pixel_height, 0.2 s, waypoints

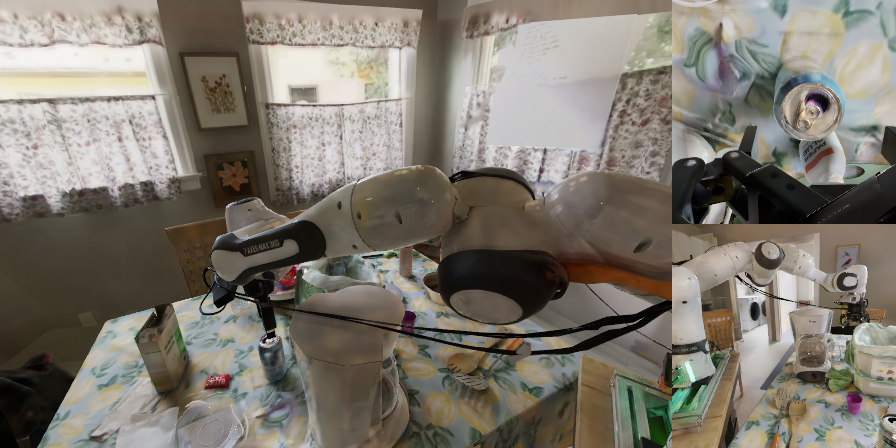R -213 499 571, 1 100 0, -43 1 90, 88. Camera 663, -2 36 93, 100 7 0

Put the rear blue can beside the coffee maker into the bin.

R268336131500500501500
